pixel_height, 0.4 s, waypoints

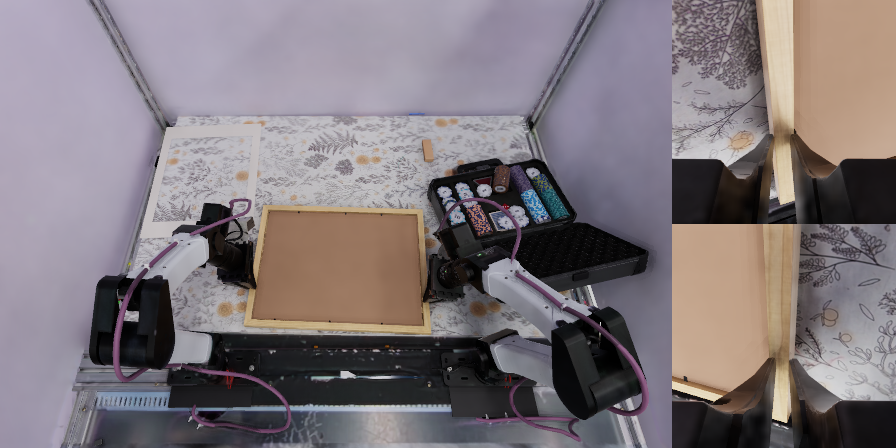R 201 926 338, -28 93 23, 96 29 -3, 13. L -232 926 377, 30 94 16, 95 -29 -8, 14. Camera 954, -2 86 50, 100 2 0

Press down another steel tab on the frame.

R422297024497499509506 L259285021497500491505
